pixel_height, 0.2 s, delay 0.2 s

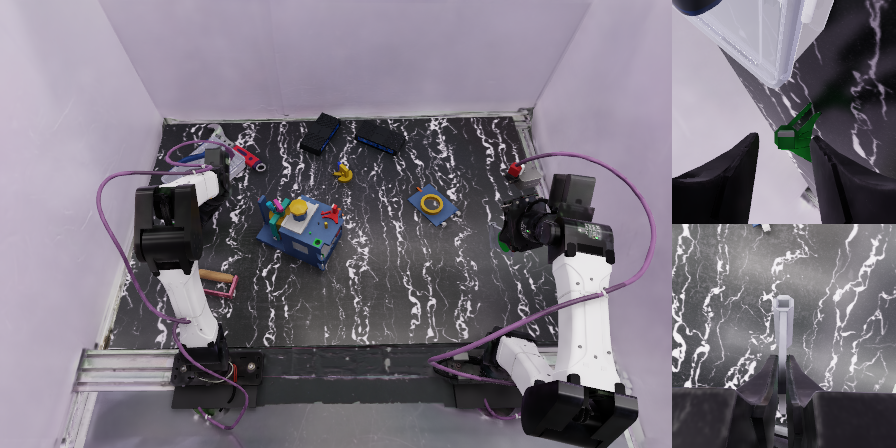R 343 757 408, -17 77 62, 96 0 26, 5. L -419 917 547, -66 73 17, 64 67 -39, 37. Camera 962, -1 87 50, 100 1 0

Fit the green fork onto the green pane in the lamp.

R506234205500500500495 L182218042501500499499
